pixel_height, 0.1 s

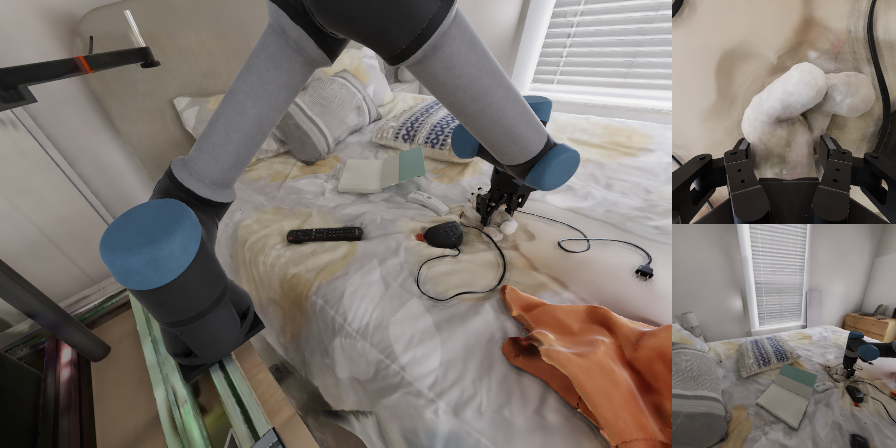R 377 482 581, 0 100 0, -98 0 -21, 53. Camera 502, -7 61 79, 99 12 0

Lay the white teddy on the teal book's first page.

R496219020500500500460
